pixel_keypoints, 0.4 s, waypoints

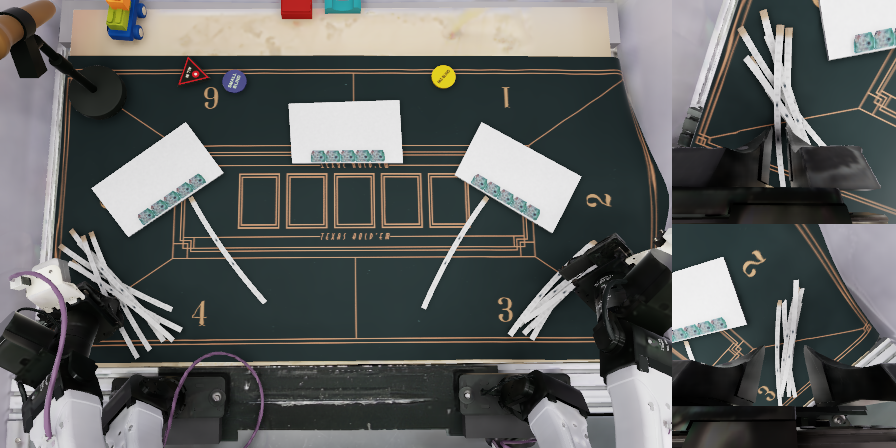R 445 88 740, 45 -35 82, 69 72 -8, 65. L -421 146 776, -23 -47 85, 91 -42 1, 20. Camera 813, 1 -12 -99

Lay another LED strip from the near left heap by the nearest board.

R757627500736549500771601500 L254689500281611499263623499
